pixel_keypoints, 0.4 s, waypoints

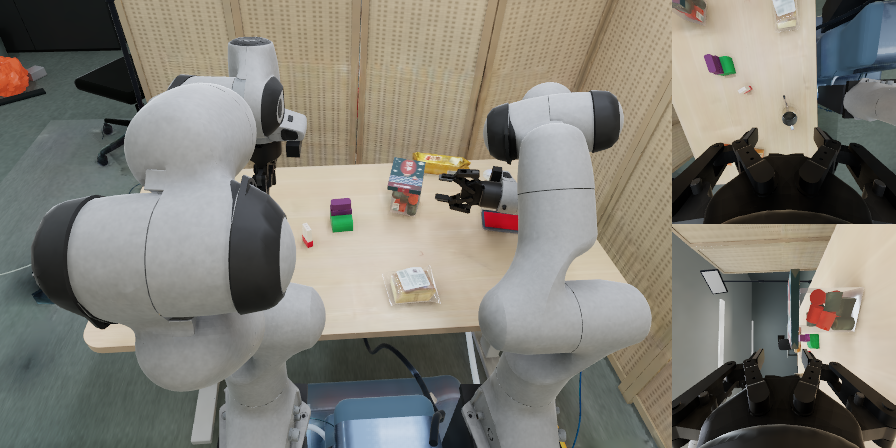R 298 -102 1266, -97 -16 17, -1 75 66, 59. L -146 -62 968, -1 73 68, -3 68 -73, 85. Camera 927, 0 -74 -68

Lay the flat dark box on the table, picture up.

R626459524584435526582464521
